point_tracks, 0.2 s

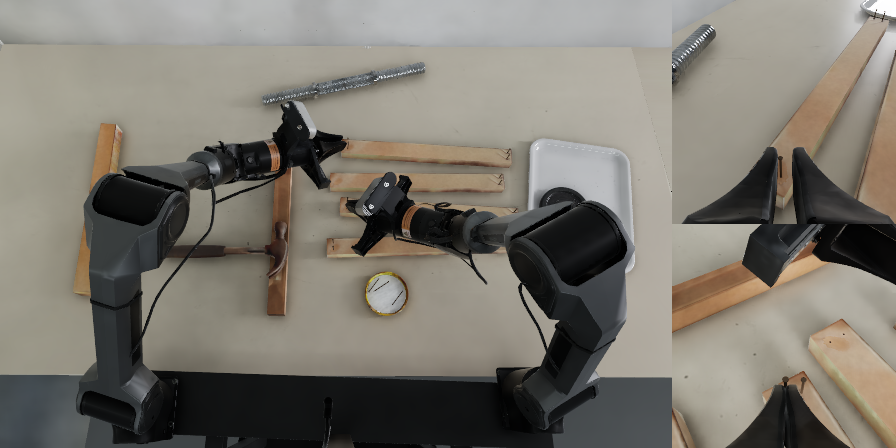R 33 -32 867, -69 -21 70, 55 -78 30, 0. L 2 -154 893, 83 -23 51, 44 84 -32, 9. Camera 851, 0 -34 -94
0: (405.1, 220.0, 0.784)
1: (351.0, 210.9, 0.864)
2: (356.9, 202.4, 0.870)
10: (281.3, 152.9, 0.831)
11: (340.4, 149.3, 0.888)
12: (333.8, 137.3, 0.897)

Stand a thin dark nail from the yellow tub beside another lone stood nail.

0: (405.0, 220.6, 0.786)
1: (351.0, 211.3, 0.866)
2: (356.8, 203.0, 0.872)
10: (281.3, 152.9, 0.831)
11: (340.4, 149.0, 0.888)
12: (334.0, 137.5, 0.897)
